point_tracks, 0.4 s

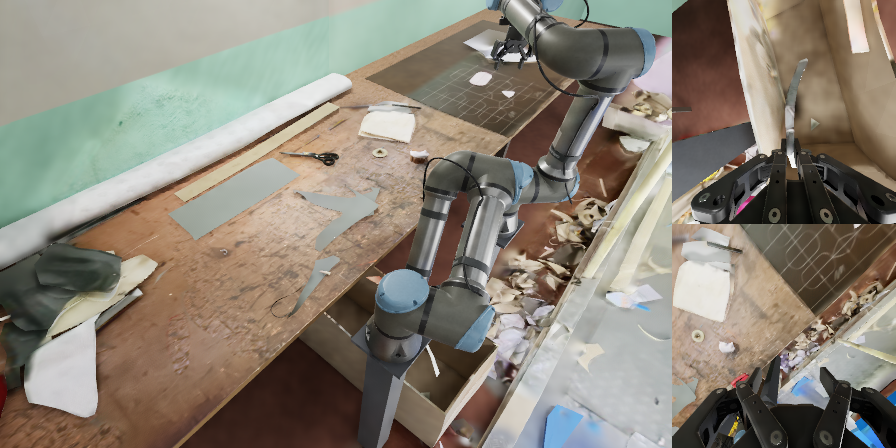R 646 -583 1487, 0 73 69, 100 -5 5, 87. L 314 400 1405, -26 74 62, 80 -20 57, 13. Camera 962, 0 -72 -69
0: (517.5, 35.7, 1.405)
1: (493.6, 69.7, 1.485)
2: (521.4, 68.8, 1.490)
10: (438.4, 316.3, 1.330)
11: (427.3, 334.6, 1.415)
12: (421.1, 338.0, 1.396)

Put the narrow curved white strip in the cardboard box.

0: (517.5, 35.7, 1.405)
1: (493.5, 69.7, 1.485)
2: (521.4, 68.8, 1.490)
10: (438.1, 317.8, 1.345)
11: (425.8, 336.4, 1.425)
12: (422.1, 338.5, 1.414)
